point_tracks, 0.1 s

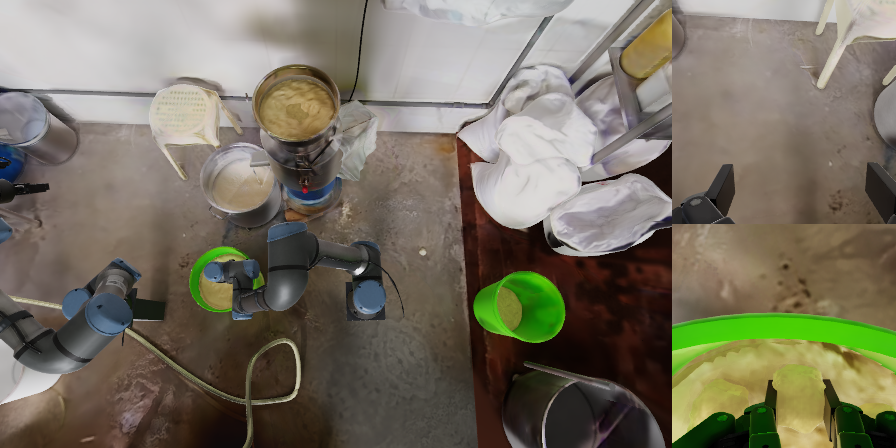R -411 248 1589, 16 23 96, 29 92 -27, 30. L -1005 -123 1152, -3 -20 98, 100 -5 2, 88. Camera 1772, 1 -28 -96
0: (235.0, 275.7, 1.474)
1: (245.3, 272.7, 1.596)
2: (247.7, 283.2, 1.582)
10: (1.6, 191.1, 1.035)
11: (50.9, 186.3, 1.154)
12: (18.0, 187.8, 1.151)

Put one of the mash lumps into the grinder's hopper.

0: (233.5, 275.2, 1.456)
1: (244.1, 272.3, 1.578)
2: (246.5, 282.7, 1.565)
